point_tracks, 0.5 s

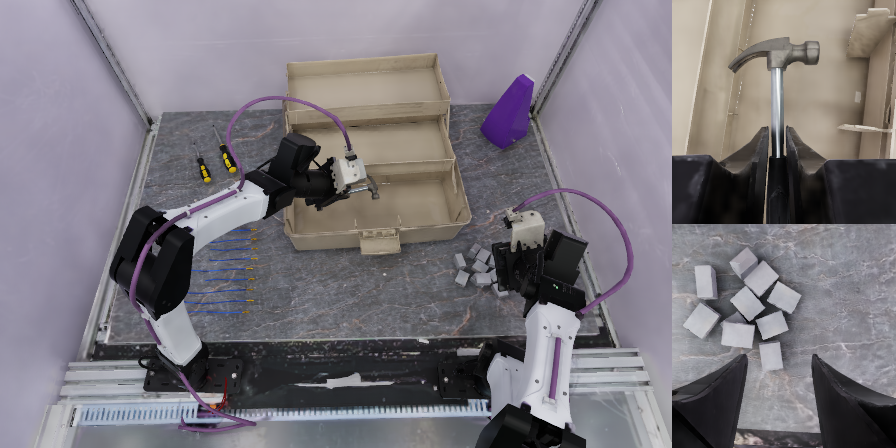R 371 92 902, 1 -26 97, 97 -21 -7, 51. L 23 -73 958, 80 -2 60, 21 95 -24, 11. Camera 943, -2 -50 -86
0: (536.1, 291.0, 0.786)
1: (494.2, 271.0, 0.905)
2: (527.9, 264.1, 0.900)
10: (300.9, 190.4, 0.886)
11: (347.6, 198.2, 0.955)
12: (344.6, 185.3, 0.962)

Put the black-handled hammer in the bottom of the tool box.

0: (536.0, 295.8, 0.801)
1: (493.0, 281.6, 0.919)
2: (522.5, 273.3, 0.919)
10: (302.5, 206.3, 0.949)
11: (346.2, 215.6, 1.015)
12: (345.1, 207.7, 1.021)
